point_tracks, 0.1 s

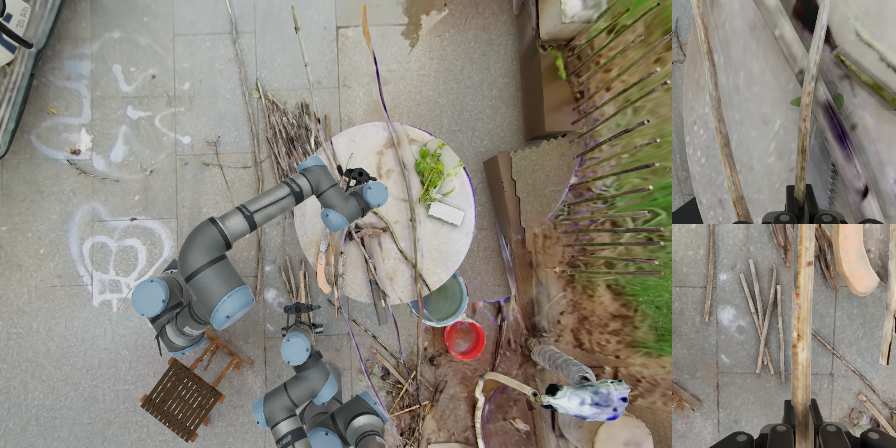R -104 333 1355, 0 5 100, 100 -7 0, 12. L 2 -75 1448, -36 3 93, 91 21 35, 8. Camera 1507, 0 -6 -100
0: (301.2, 333.3, 1.235)
1: (299.4, 325.9, 1.355)
2: (309.2, 325.2, 1.355)
10: (349.9, 199.8, 1.337)
11: (340.0, 203.5, 1.453)
12: (332.9, 201.7, 1.444)

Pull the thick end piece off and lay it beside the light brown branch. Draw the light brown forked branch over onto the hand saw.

0: (301.2, 333.3, 1.235)
1: (301.3, 325.7, 1.355)
2: (307.3, 325.3, 1.355)
10: (349.8, 200.0, 1.350)
11: (339.2, 203.5, 1.465)
12: (333.2, 201.9, 1.457)
